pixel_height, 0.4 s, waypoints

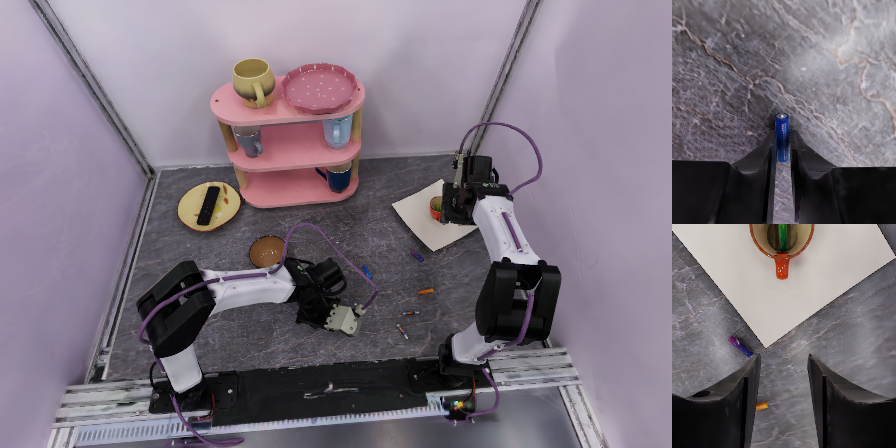R 303 776 555, 5 83 56, 100 0 -10, 39. L -57 909 320, 30 94 -15, -39 -2 -92, 9. Camera 925, -1 82 57, 100 1 0

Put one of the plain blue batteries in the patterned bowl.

R452219149500500500501 L315314070501498501491
